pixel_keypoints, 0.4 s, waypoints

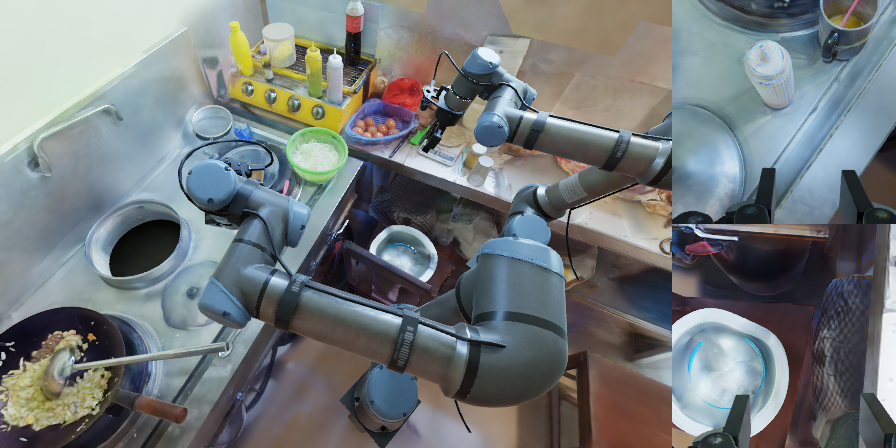R 300 -262 1082, -22 46 86, 36 -78 51, 56. L -224 -3 800, -12 19 98, 99 -9 13, 33. Camera 1048, 1 -55 -84

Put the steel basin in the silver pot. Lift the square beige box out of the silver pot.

R580383603572434584569416584 L389431645413464615394451632
